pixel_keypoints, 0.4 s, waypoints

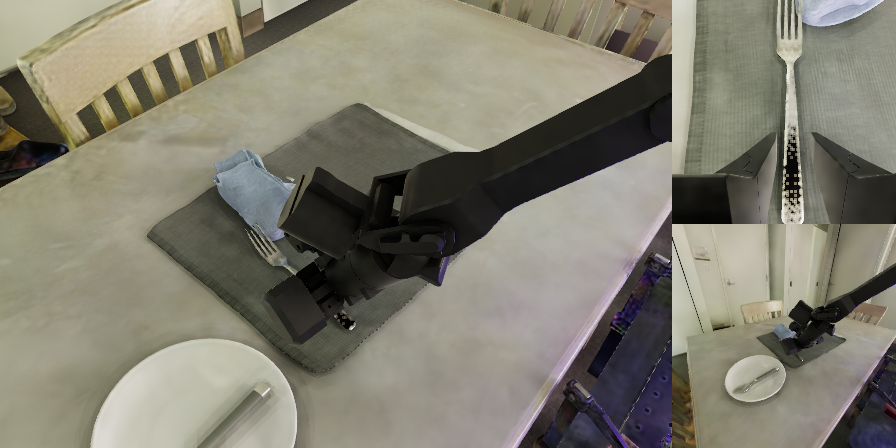R -14 72 678, -37 27 89, 75 -48 46, 22. Camera 569, 0 -70 -71

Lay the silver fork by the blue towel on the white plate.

R521567535466613528495583531
